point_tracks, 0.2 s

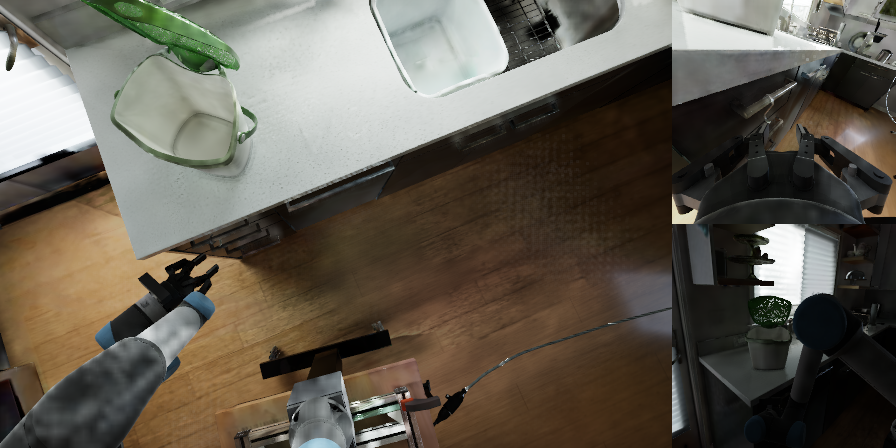R -362 114 1000, 61 -58 54, 78 54 -30, 43. Camera 919, 0 -13 -99
0: (170.1, 294.0, 0.936)
1: (199.4, 258.1, 1.010)
2: (214.6, 271.2, 0.991)

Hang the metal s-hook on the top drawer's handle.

0: (166.5, 301.7, 0.913)
1: (195.0, 263.9, 0.989)
2: (211.2, 276.2, 0.970)
